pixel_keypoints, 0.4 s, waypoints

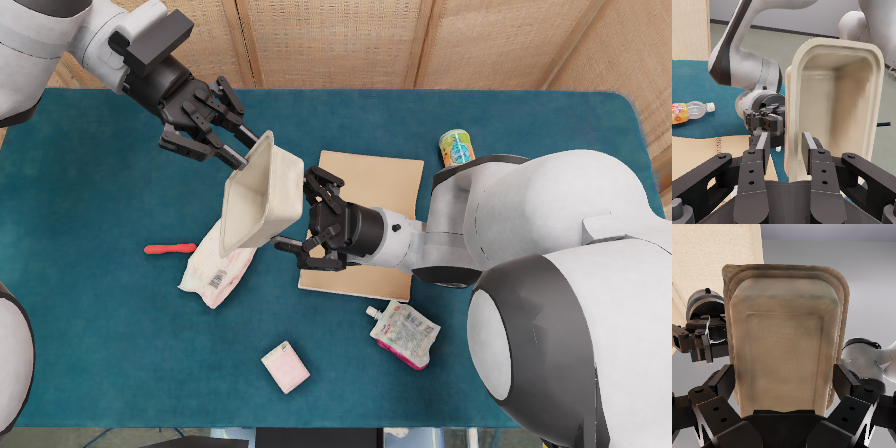R -75 -22 617, -80 -24 -55, -4 94 -35, 85. L -126 -100 614, 76 61 24, -41 73 -55, 30. Camera 868, 1 -36 -93

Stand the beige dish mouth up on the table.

R514507501447425499441529502 L347323504413429507429396502
